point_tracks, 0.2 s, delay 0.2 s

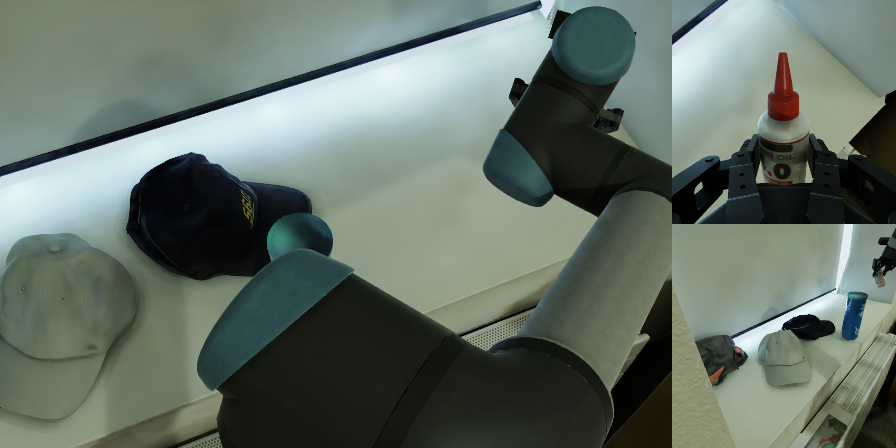R 284 -132 1107, 12 14 98, 93 32 -16, 39. Camera 1107, 0 -52 -85
0: (570.6, 94.3, 0.990)
1: (535.1, 114.4, 1.112)
2: (579.7, 128.1, 1.103)

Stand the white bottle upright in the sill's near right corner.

0: (583.6, 104.9, 1.027)
1: (566.6, 116.4, 1.147)
2: (581.3, 121.1, 1.143)
